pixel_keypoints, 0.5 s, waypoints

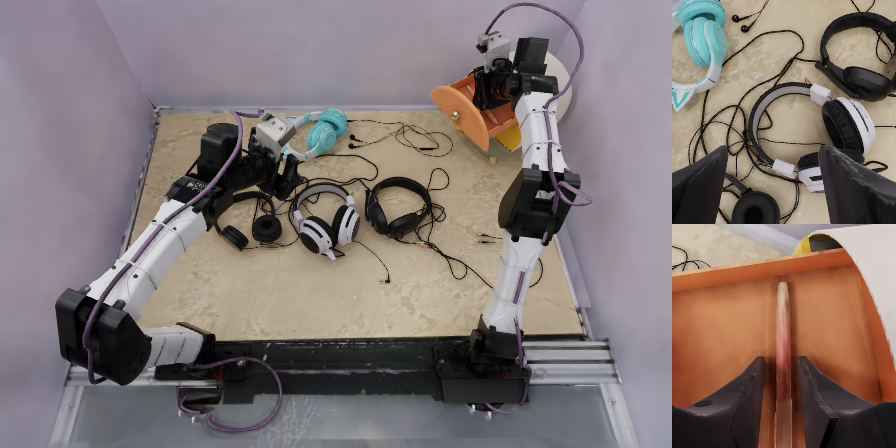R 363 -320 1029, -22 -37 90, 92 -39 7, 24. L -98 -115 857, 63 -36 69, 72 61 -33, 63. Camera 954, 0 -48 -88

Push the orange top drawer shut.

R687296415644283413665272414 L409444500466435501441403499
